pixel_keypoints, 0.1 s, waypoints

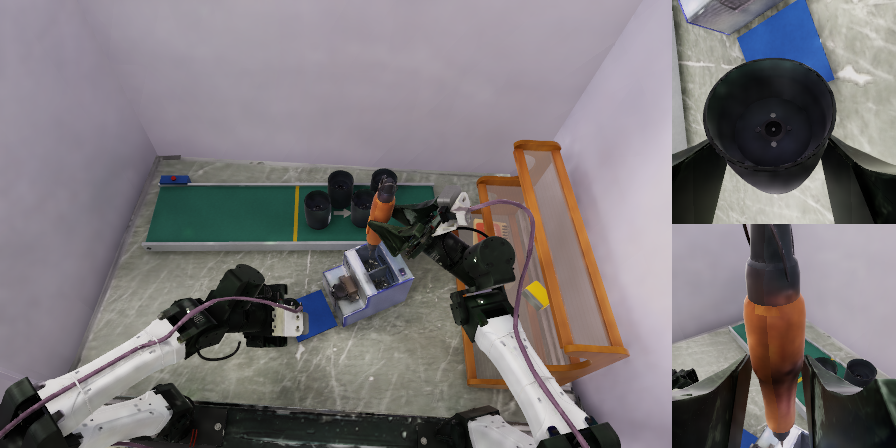R 86 -16 746, -78 -62 10, 58 -67 47, 37. L -129 198 897, 59 15 79, 3 98 -20, 69. Camera 985, 2 -54 -84

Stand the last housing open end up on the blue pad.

R600549499540498505553476494 L409636506462640490452590488
